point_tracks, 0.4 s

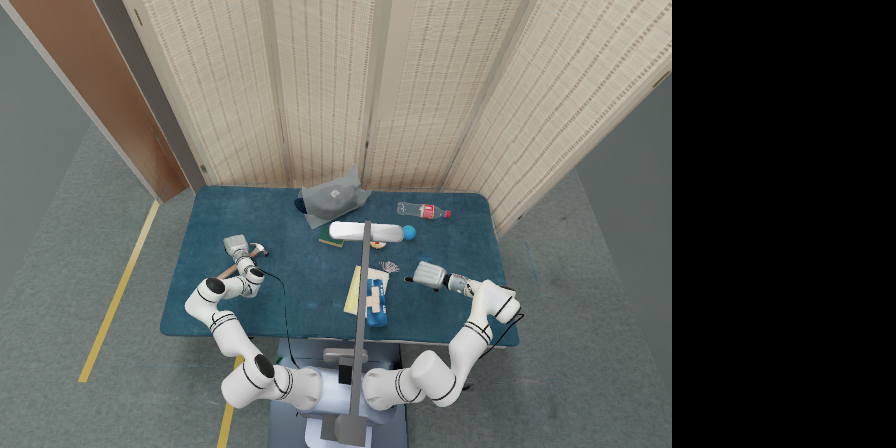R 320 235 1320, -13 71 69, -94 -31 15, 97, tips -42 69 137, -53 157 137, -39 80 76, -54 83 61, -64 75 55. L -382 122 1429, 2 45 89, -38 -83 42, 53, tips -3 82 137, 13 129 149, 18 84 88, 28 75 77, 50 74 67. Camera 1412, 1 -49 -87
0: (430.4, 265.9, 1.238)
1: (435.6, 291.3, 1.312)
2: (405.5, 280.8, 1.329)
3: (-0.042, 0.069, 0.137)
4: (-0.053, 0.157, 0.137)
5: (-0.039, 0.080, 0.076)
6: (-0.054, 0.083, 0.061)
7: (-0.064, 0.075, 0.055)
10: (234.5, 242.1, 1.322)
11: (240.4, 246.3, 1.444)
12: (245.1, 261.5, 1.414)
13: (-0.003, 0.082, 0.137)
14: (0.013, 0.129, 0.149)
15: (0.018, 0.084, 0.088)
16: (0.028, 0.075, 0.077)
17: (0.050, 0.074, 0.067)

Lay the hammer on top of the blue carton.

0: (440.2, 263.9, 1.233)
1: (444.6, 290.9, 1.304)
2: (413.1, 276.7, 1.329)
10: (238.6, 239.1, 1.353)
11: (243.8, 244.5, 1.474)
12: (248.3, 258.6, 1.444)
